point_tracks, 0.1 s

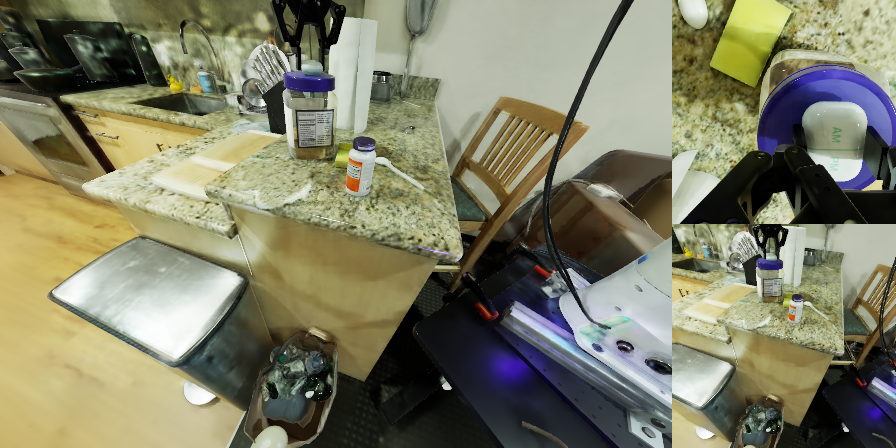R -54 -336 445, -6 74 67, -93 20 -31, 45. Camera 240, 6 -75 -66
0: (308.9, -21.6, 0.365)
1: (324.9, 65.2, 0.455)
2: (295.2, 64.2, 0.435)

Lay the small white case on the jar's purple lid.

0: (308.9, -21.6, 0.365)
1: (329.9, 65.4, 0.458)
2: (289.6, 64.1, 0.432)
